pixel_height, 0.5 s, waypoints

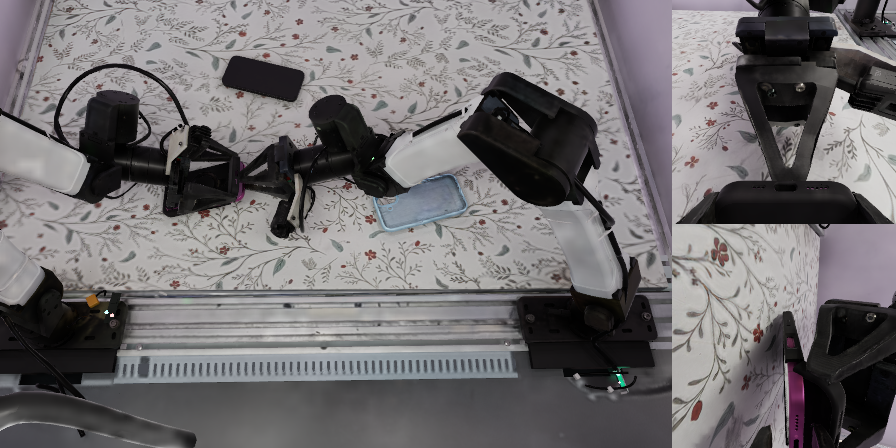R -126 739 415, -94 34 -7, -34 -94 -1, 22. L -157 728 416, 95 32 3, 4 -1 -100, 74. Camera 798, 2 91 42, 100 -2 0

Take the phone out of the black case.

R246179055501504501499 L229177069500500500486
